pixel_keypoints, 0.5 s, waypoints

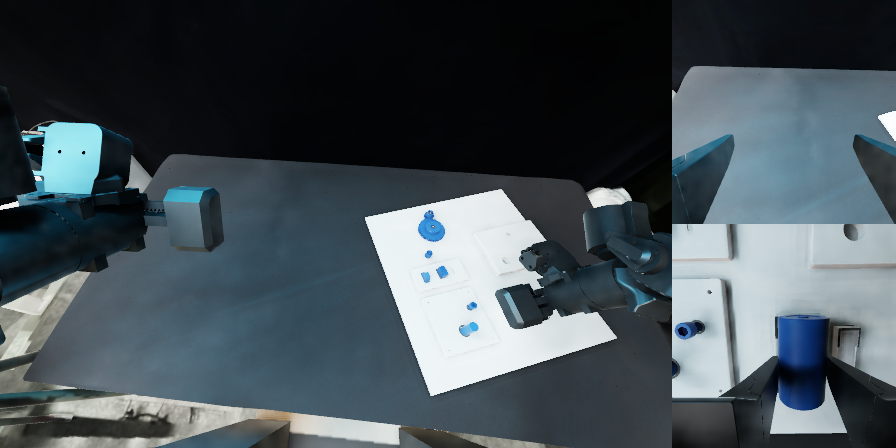R 356 148 482, -3 43 90, 97 -19 12, 30. L -206 -29 328, 6 -30 95, 100 5 -4, 85. Camera 541, 0 -55 -84

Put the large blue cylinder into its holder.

R744603515678624513697617511 L244513500381470500297463500
